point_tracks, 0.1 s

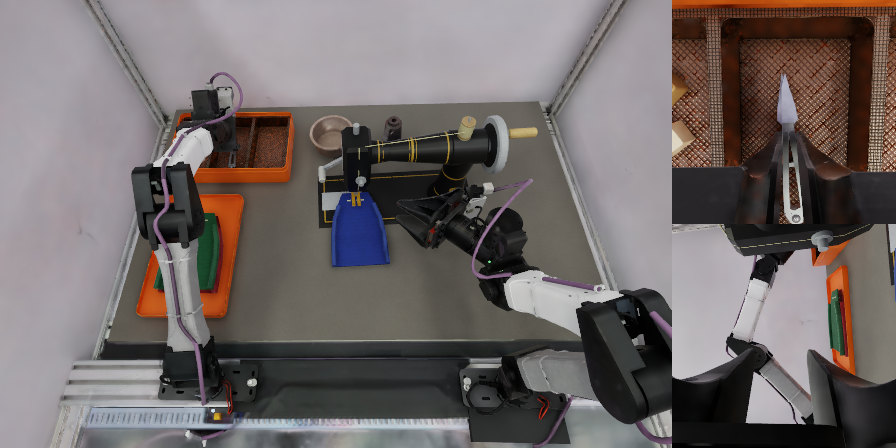R 136 -26 772, -71 -55 44, 3 59 80, 44. L -290 -223 1085, 3 -26 97, 100 -2 -3, 12. Camera 858, -4 -49 -87
0: (455.3, 245.8, 0.720)
1: (406.4, 200.5, 0.747)
2: (402.8, 220.5, 0.798)
10: (218.6, 147.0, 0.969)
11: (237.8, 144.1, 1.085)
12: (226.6, 144.4, 1.086)

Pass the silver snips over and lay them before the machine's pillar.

0: (455.3, 245.6, 0.720)
1: (406.4, 200.4, 0.747)
2: (402.9, 220.3, 0.798)
10: (218.3, 146.8, 0.967)
11: (235.6, 144.6, 1.083)
12: (228.4, 144.8, 1.083)
